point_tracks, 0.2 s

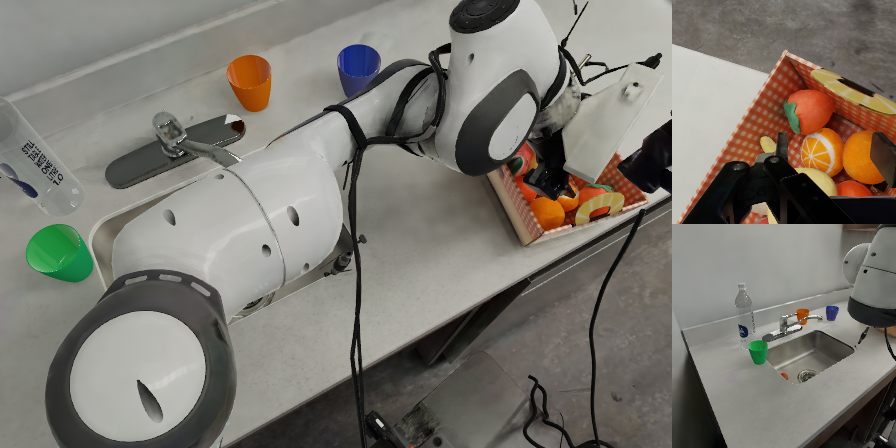R 346 -72 734, 60 39 69, -56 83 2, 64. Camera 769, 0 -44 -90
0: (554.8, 128.8, 0.651)
1: (598.1, 148.6, 0.733)
2: (564.5, 197.7, 0.735)

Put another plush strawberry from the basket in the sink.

0: (554.6, 126.7, 0.660)
1: (593.5, 145.5, 0.747)
2: (561.5, 194.4, 0.746)
